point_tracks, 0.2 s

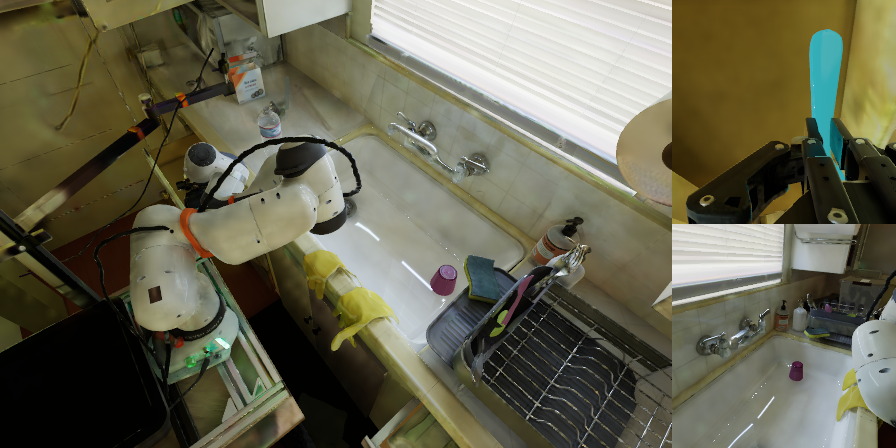R -498 -126 1232, -41 18 90, -85 27 -44, 15. Camera 1006, 0 -61 -79
0: (197.9, 178.6, 1.124)
1: (201.2, 187.4, 1.239)
2: (191.2, 189.6, 1.224)

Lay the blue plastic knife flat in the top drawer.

0: (193.3, 175.9, 1.151)
1: (198.6, 191.0, 1.261)
2: (193.0, 193.0, 1.252)
